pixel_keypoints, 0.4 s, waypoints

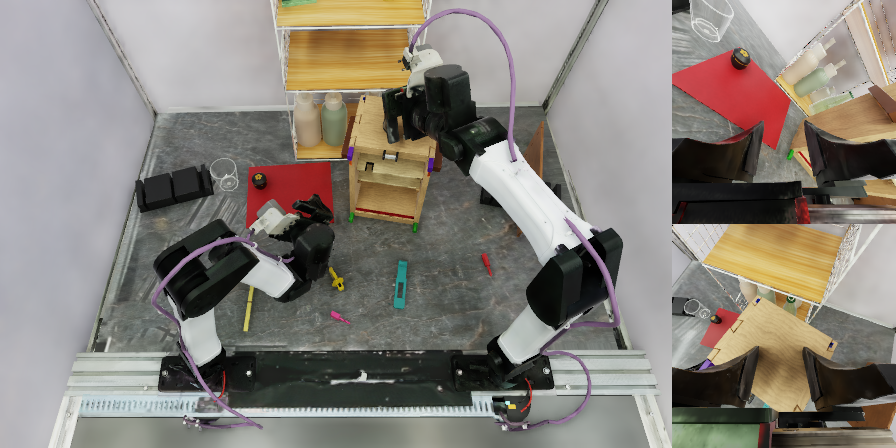R 134 -214 888, -33 -49 81, 92 -34 17, 69. L -70 -40 1019, -29 -76 58, 64 -60 -48, 61. Camera 955, -3 -50 -87

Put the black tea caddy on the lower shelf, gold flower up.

R596373507545359509587338510 L469530531464456533438489517
